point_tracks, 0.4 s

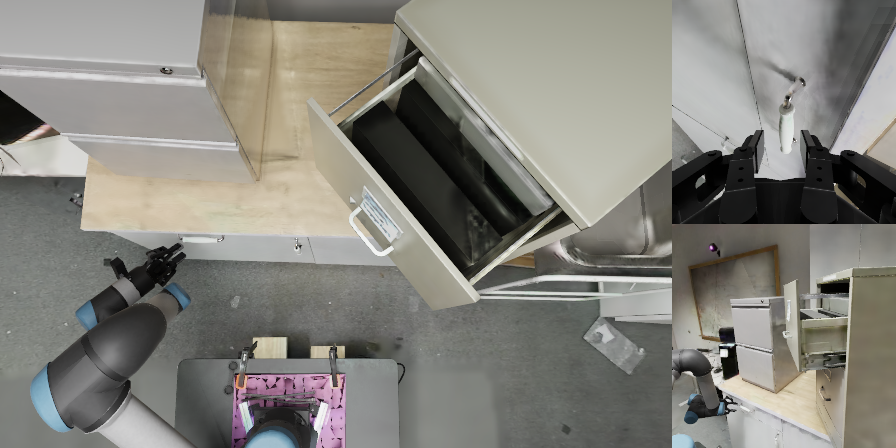R -447 83 1491, 63 -56 54, 1 -69 -73, 33. Camera 1414, 0 -20 -98
0: (142.7, 279.3, 1.427)
1: (179.9, 259.2, 1.511)
2: (176.0, 247.1, 1.472)

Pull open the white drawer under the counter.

0: (150.2, 273.4, 1.438)
1: (186.6, 253.6, 1.521)
2: (183.2, 242.0, 1.484)
